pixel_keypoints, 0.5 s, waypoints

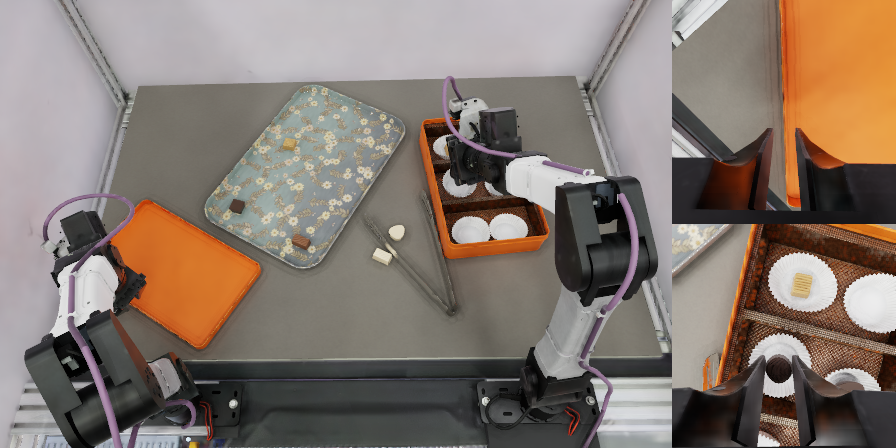R 258 -114 1067, -20 -24 95, 94 -32 12, 27. L -393 142 967, -31 27 91, 54 -74 40, 23. Camera 951, -4 -49 -87

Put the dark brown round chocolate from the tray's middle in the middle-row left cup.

R651434502614427502632417502 L290598500301601499287624501
